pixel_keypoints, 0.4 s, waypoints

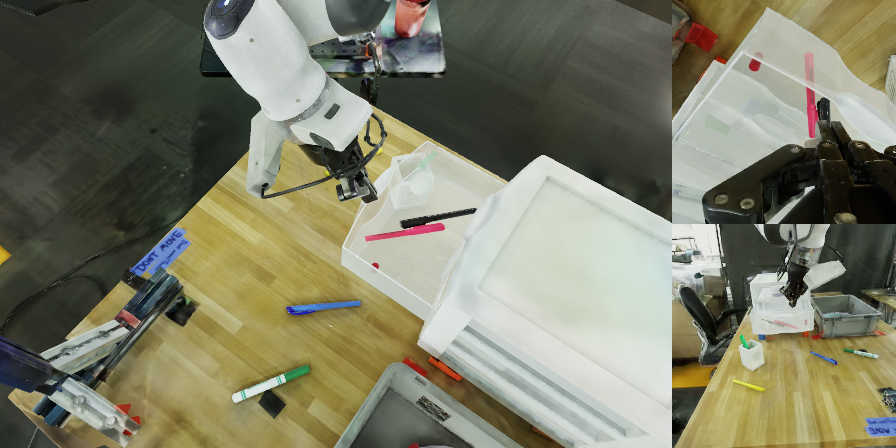R 47 -46 758, 44 51 74, -3 -81 58, 0. Camera 906, 1 -46 -89

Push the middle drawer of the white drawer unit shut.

R463385572501473549502459550
